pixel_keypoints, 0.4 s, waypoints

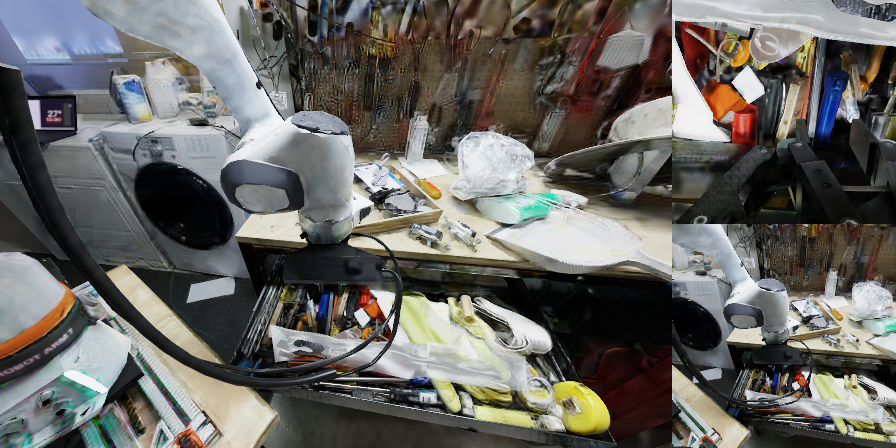R -11 132 521, 2 75 66, -100 -1 5, 36. Camera 372, -2 -80 -60

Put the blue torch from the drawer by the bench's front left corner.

R475548514495604510466602513
